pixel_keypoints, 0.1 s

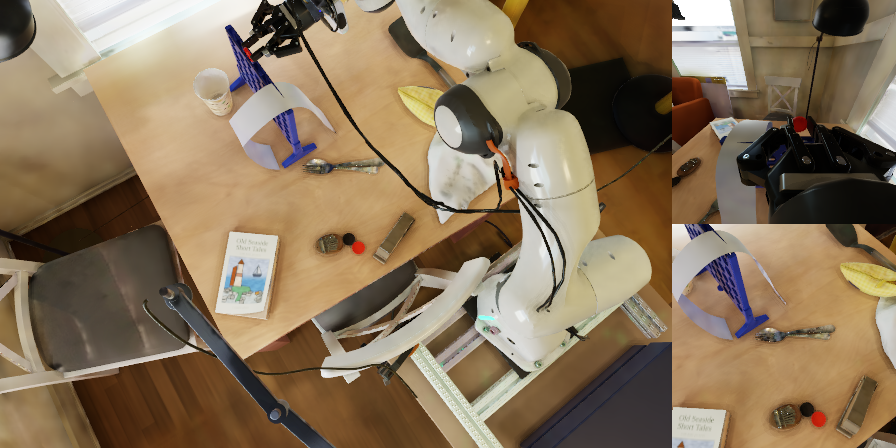R -178 -368 1064, -80 60 8, -58 -79 18, 31. Camera 1236, -1 -23 -97

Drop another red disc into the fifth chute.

R461186518418239513413229509
